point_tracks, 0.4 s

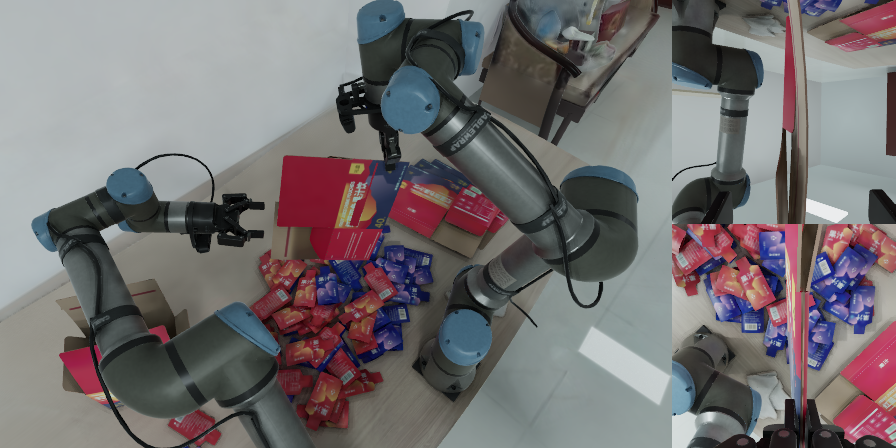R 116 -130 840, 14 61 78, -9 -78 62, 7. L -174 -10 948, 98 3 19, -10 -76 65, 88. Camera 1097, 0 -62 -78
0: (387.8, 118.1, 0.747)
1: (391.0, 168.1, 0.832)
2: (388.7, 159.6, 0.849)
10: (213.4, 218.2, 0.925)
11: (265.1, 203.9, 0.982)
12: (264.4, 237.0, 0.913)

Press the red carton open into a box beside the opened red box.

0: (387.8, 117.9, 0.747)
1: (390.7, 166.9, 0.834)
2: (389.0, 160.6, 0.846)
10: (223.3, 220.7, 0.935)
11: (273.8, 206.3, 0.993)
12: (273.8, 239.3, 0.923)
